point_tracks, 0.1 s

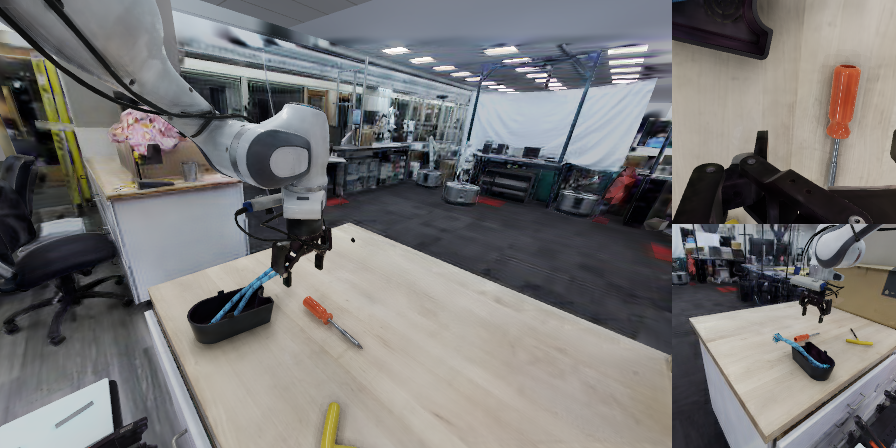R -72 118 580, -6 92 39, 67 -25 70, 88. Camera 463, 5 -93 -38
0: (304.5, 227.7, 0.533)
1: (284.3, 287.2, 0.542)
2: (321.2, 267.9, 0.617)

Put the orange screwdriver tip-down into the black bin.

0: (312.7, 228.3, 0.554)
1: (292.8, 285.4, 0.563)
2: (328.7, 268.0, 0.636)
